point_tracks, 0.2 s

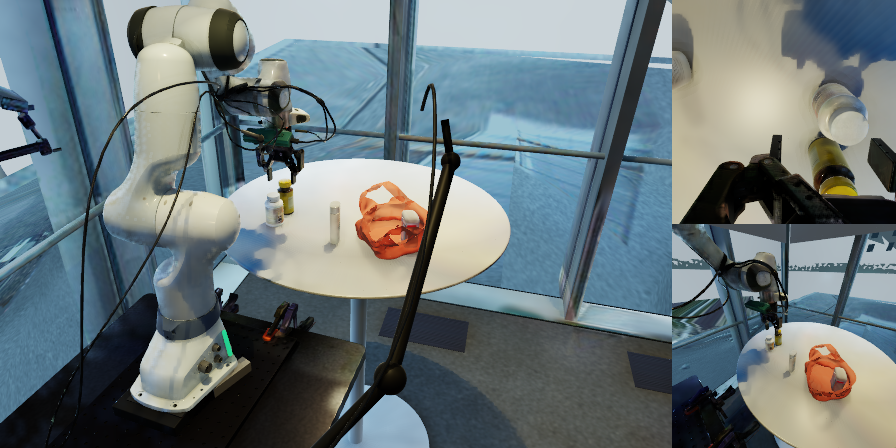R -157 -127 1559, 2 87 50, -94 -15 30, 70. Camera 782, -1 -88 -48
0: (278.9, 141.2, 1.500)
1: (296.2, 182.2, 1.546)
2: (267.8, 178.3, 1.573)

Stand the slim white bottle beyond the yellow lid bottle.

0: (288.9, 142.2, 1.477)
1: (306.3, 183.3, 1.528)
2: (277.0, 179.3, 1.552)
